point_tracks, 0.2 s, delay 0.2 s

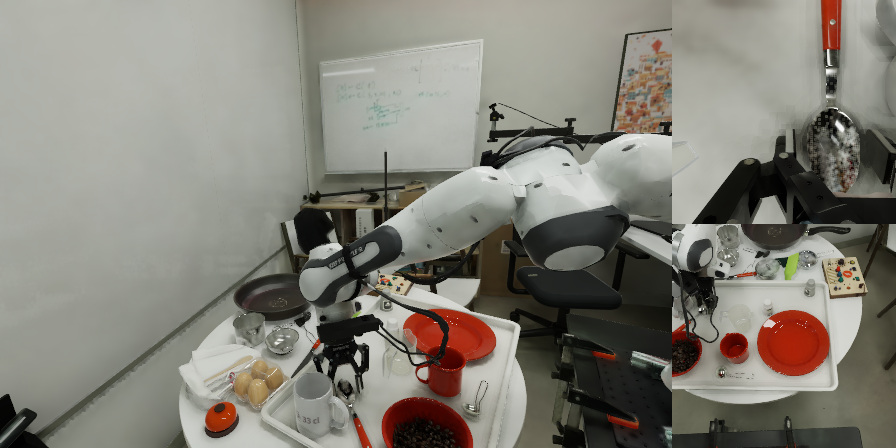R 26 390 758, 16 98 -10, -96 14 -23, 56. Camera 595, -5 -97 -26
0: (338.5, 339.0, 0.770)
1: (362.4, 387.2, 0.767)
2: (331.1, 395.6, 0.749)

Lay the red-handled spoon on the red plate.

0: (339.0, 339.7, 0.768)
1: (361.2, 388.8, 0.764)
2: (331.4, 396.2, 0.747)
